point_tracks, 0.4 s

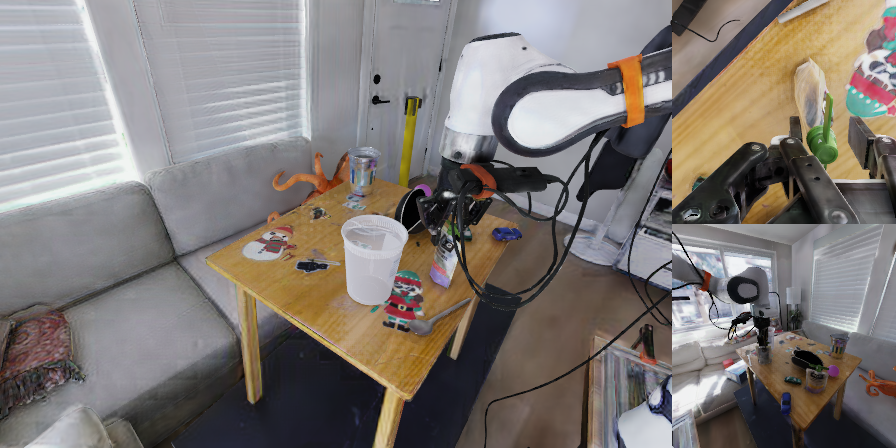R 213 28 661, -3 84 53, -98 8 -17, 40. Camera 468, 2 -84 -53
0: (459.1, 182.1, 0.597)
1: (459.7, 237.0, 0.666)
2: (431.2, 239.6, 0.656)

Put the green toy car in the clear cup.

0: (460.2, 179.9, 0.595)
1: (460.6, 234.9, 0.665)
2: (432.3, 237.5, 0.655)
